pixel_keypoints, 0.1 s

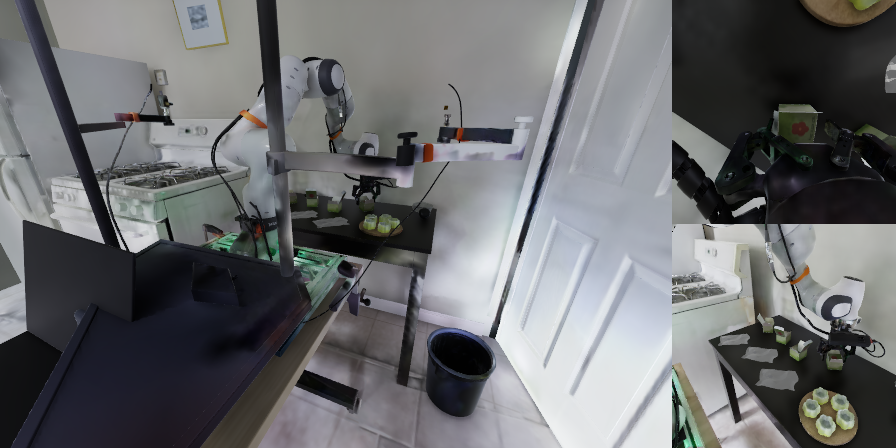R 153 -101 1346, -1 93 36, -92 13 -36, 84. Camera 446, 0 -93 -38

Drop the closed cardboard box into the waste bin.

R532437504536470500526472511
